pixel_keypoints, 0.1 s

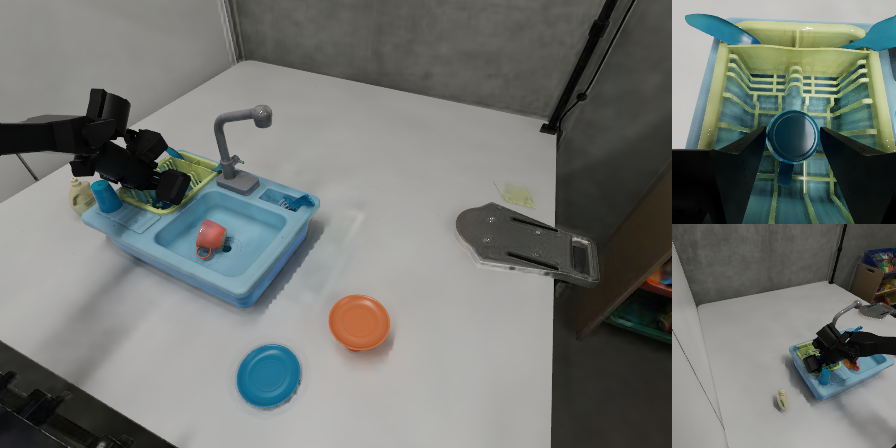R -355 -72 755, 21 24 95, 91 30 -28, 49. Camera 576, 1 -70 -71

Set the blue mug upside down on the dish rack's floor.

R291418502319443504350458500
